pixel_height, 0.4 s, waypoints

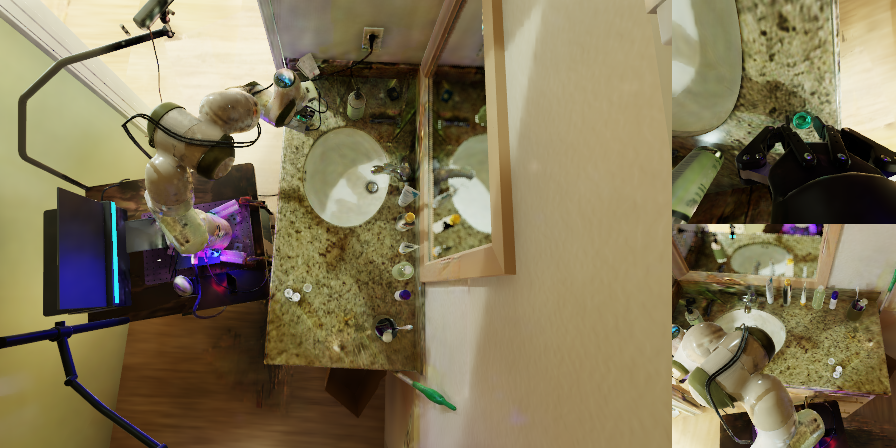R -144 1297 706, 5 99 15, -93 -1 38, 47. Camera 1311, 0 98 19, 100 0 0

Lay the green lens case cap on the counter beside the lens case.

R301116015500500500460
